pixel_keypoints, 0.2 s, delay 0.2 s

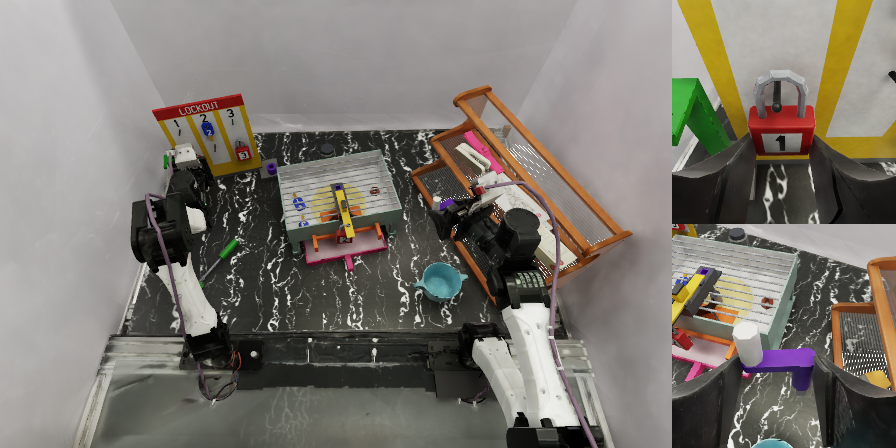R 242 -38 822, -45 -67 59, 89 -40 23, 57. L -418 -174 1110, -25 -80 55, 97 -22 11, 42. Camera 962, -2 -51 -86

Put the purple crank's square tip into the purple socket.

R645531500602480506615470494 L363458508365412505358415509
